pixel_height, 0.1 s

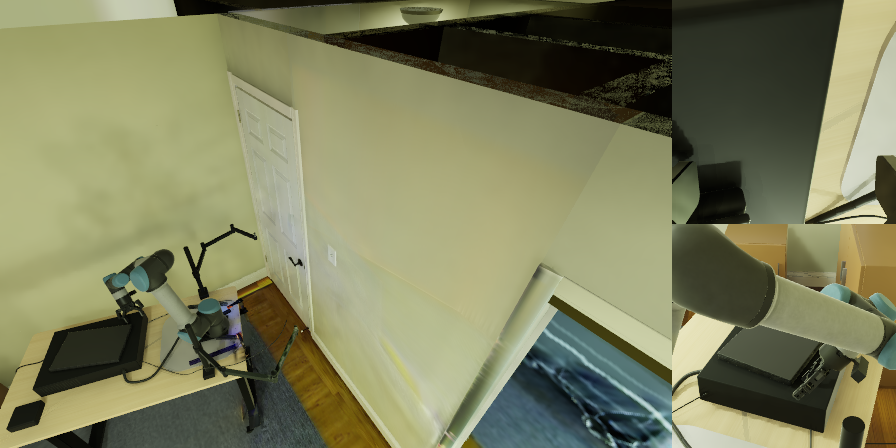R -1216 1666 1157, 43 79 -44, 89 -28 36, 85. Camera 1686, 0 63 78, 100 0 0

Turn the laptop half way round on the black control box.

R135320015500500499501
